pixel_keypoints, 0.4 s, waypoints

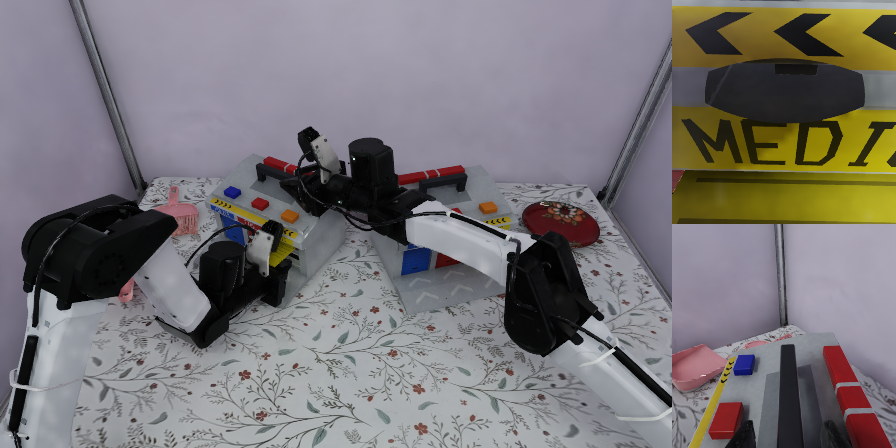R -80 -83 856, -82 -24 51, 55 -53 64, 36. L -99 81 889, 51 -28 81, 85 33 -42, 0. Camera 657, -1 -77 -64

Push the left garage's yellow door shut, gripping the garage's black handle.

R511454500455438515462430488 L378631425430601436422595438
